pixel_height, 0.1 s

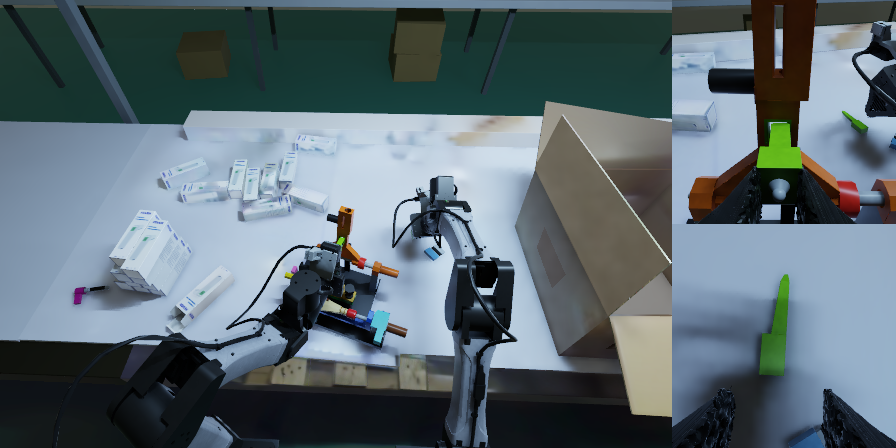R 247 800 621, -3 87 50, 99 -2 11, 45. L -8 680 450, 35 17 92, 93 0 -36, 19. Camera 872, -1 78 62, 100 1 0

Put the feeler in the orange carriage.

R422228072500500500501 L335254192500500500481
